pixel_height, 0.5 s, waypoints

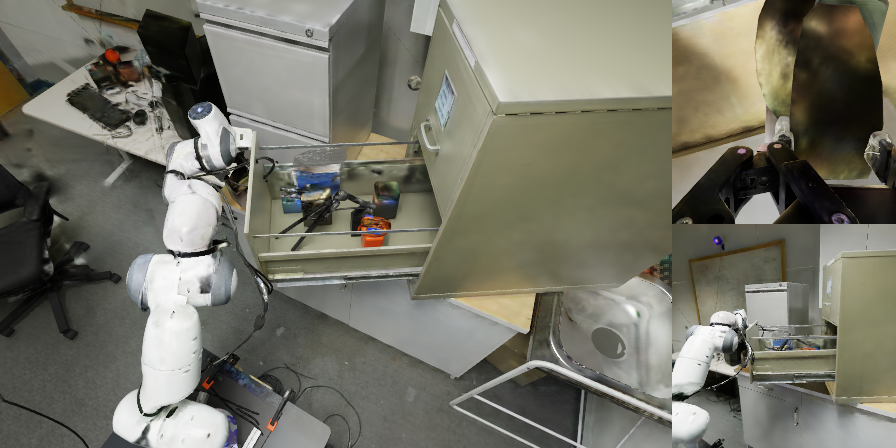R -319 928 885, 13 95 27, -74 -9 67, 49. Camera 1104, 0 82 57, 100 0 0

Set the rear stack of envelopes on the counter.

R251175134497499499461
